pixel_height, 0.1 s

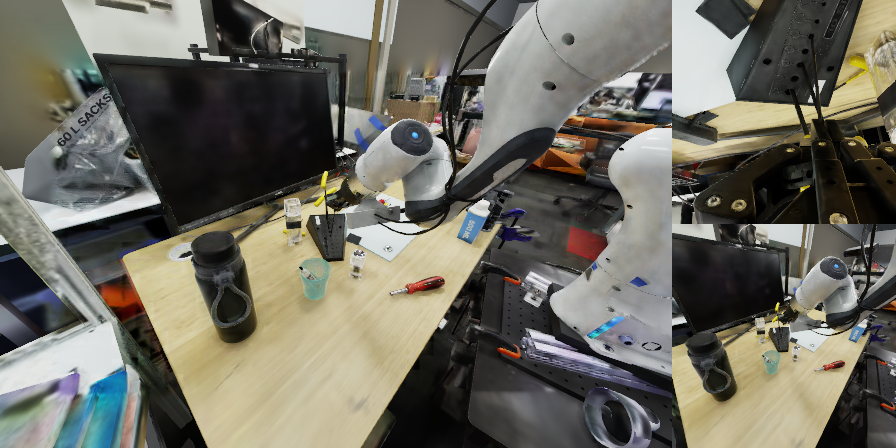R 22 338 595, -32 75 59, -91 -6 -41, 4. Camera 488, 3 55 83, 100 -5 0

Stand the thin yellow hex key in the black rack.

R337208147500500500496
